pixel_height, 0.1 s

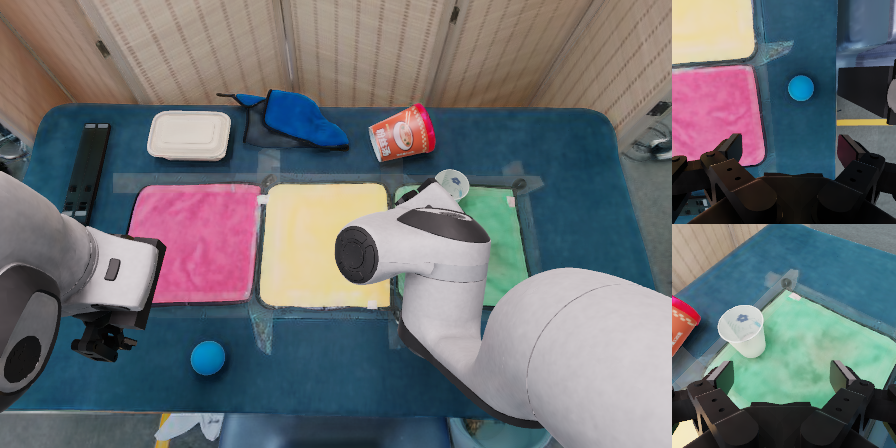R 186 712 318, 52 72 45, 59 8 -81, 85. L -275 563 130, -1 100 1, -9 1 -100, 85. Camera 869, -1 91 41, 100 2 0

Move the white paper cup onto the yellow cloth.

R434212128504491489500
